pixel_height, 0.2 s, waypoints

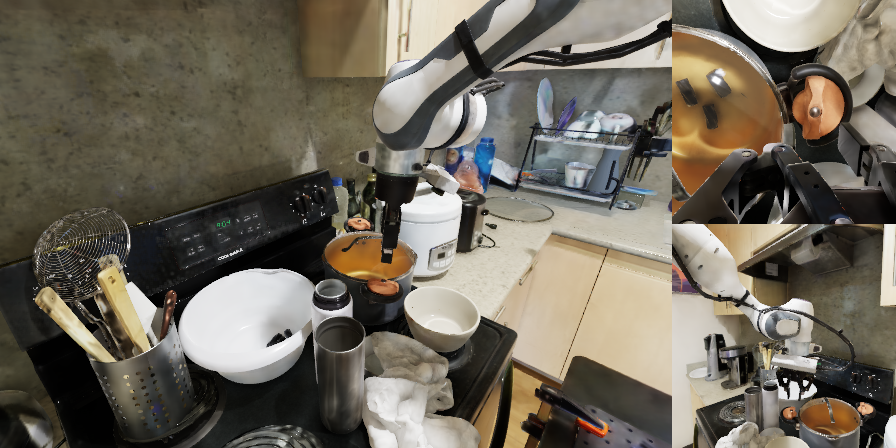R 95 334 572, -7 100 -4, -14 -5 -99, 34. Camera 542, -1 42 91, 100 2 0

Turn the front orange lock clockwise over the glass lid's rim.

R386261193502505502500
